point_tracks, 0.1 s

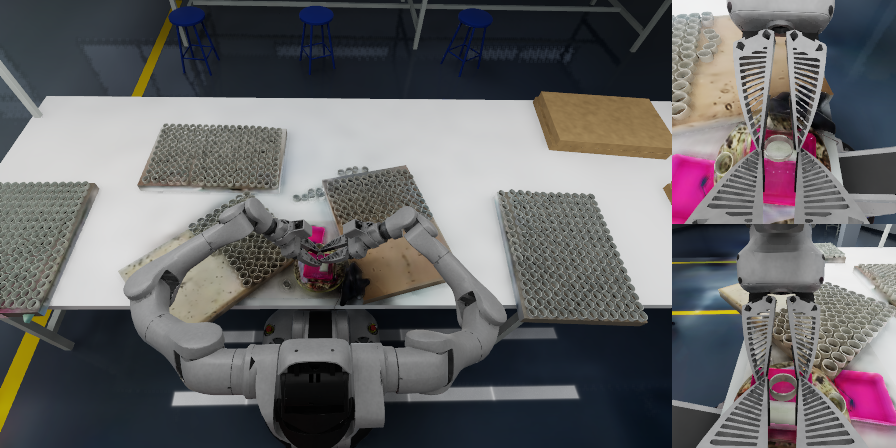R -42 109 1275, -80 36 48, -2 -82 57, 32. L -66 121 1287, 56 46 68, 2 82 -57, 39. Camera 1261, 2 -57 -82
0: (352.1, 244.0, 1.217)
1: (323.9, 261.9, 1.260)
2: (323.8, 248.9, 1.290)
10: (295.5, 243.8, 1.205)
11: (317.2, 265.7, 1.270)
12: (317.4, 251.0, 1.304)

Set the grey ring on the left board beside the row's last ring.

0: (352.2, 244.7, 1.219)
1: (324.0, 261.9, 1.263)
2: (324.0, 250.0, 1.290)
10: (295.4, 243.3, 1.203)
11: (317.2, 264.4, 1.270)
12: (317.3, 251.2, 1.301)
